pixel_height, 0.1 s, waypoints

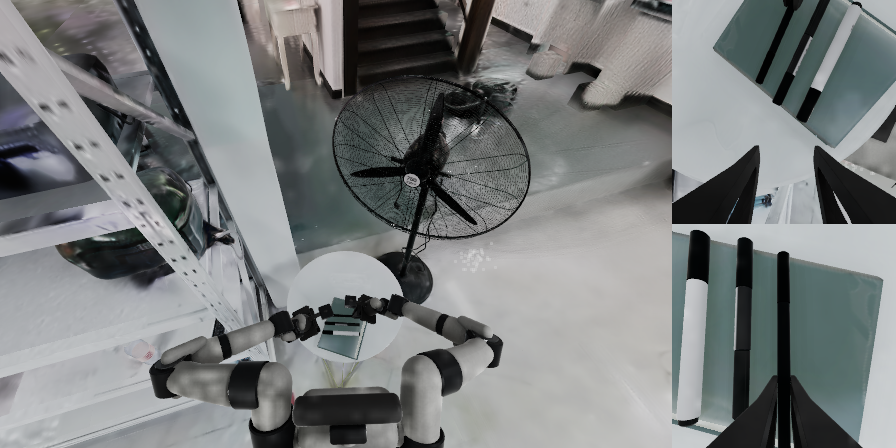R 40 1143 468, -57 82 4, 7 0 100, 9. L -110 1060 403, 33 90 29, 36 16 -92, 39. Camera 1182, -2 77 64, 100 3 0

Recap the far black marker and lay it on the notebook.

R355316038499500500491 L316323125502501499501
